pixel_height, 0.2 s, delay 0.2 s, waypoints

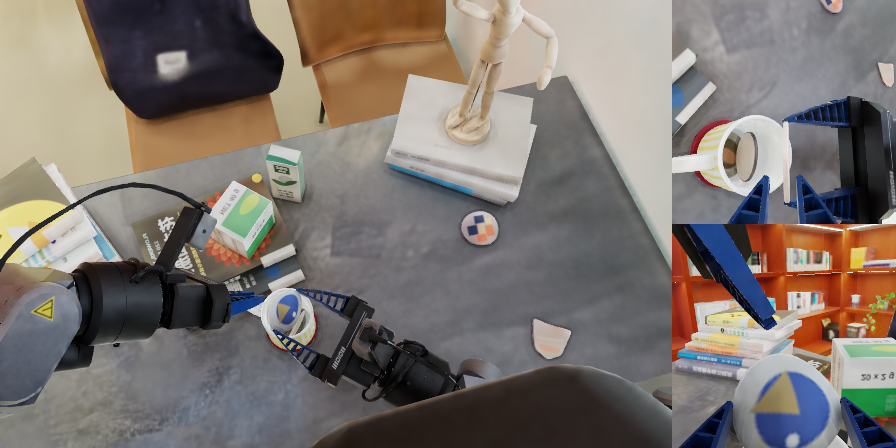R -62 763 180, -89 -5 46, 46 0 89, 63. L -115 708 188, 67 70 25, 73 -56 -38, 15. Camera 902, 0 92 39, 100 0 0

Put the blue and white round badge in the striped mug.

R293314140500500500498 L274300167499500500493
